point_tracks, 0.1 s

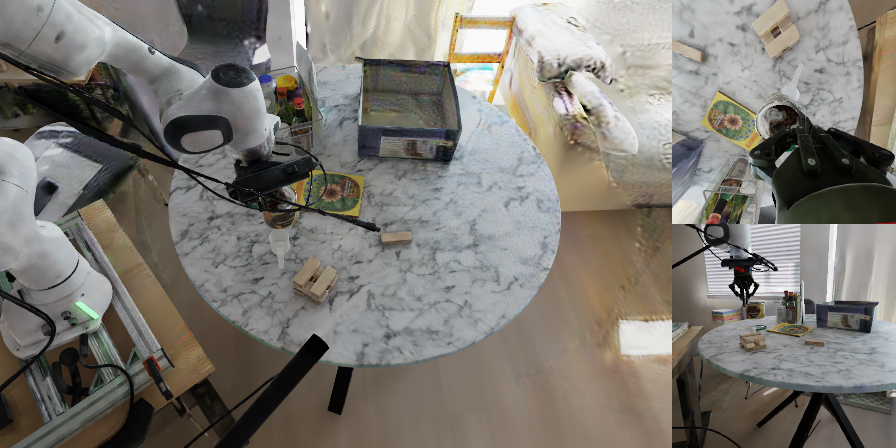R -163 -43 1030, 1 59 81, -90 37 -25, 9. Camera 942, 0 -60 -80
0: (253.5, 167.4, 0.932)
1: (268.0, 202.3, 1.033)
2: (255.9, 206.9, 1.026)

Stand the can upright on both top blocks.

0: (266.5, 181.4, 0.908)
1: (277.1, 217.2, 1.006)
2: (268.5, 220.5, 1.001)
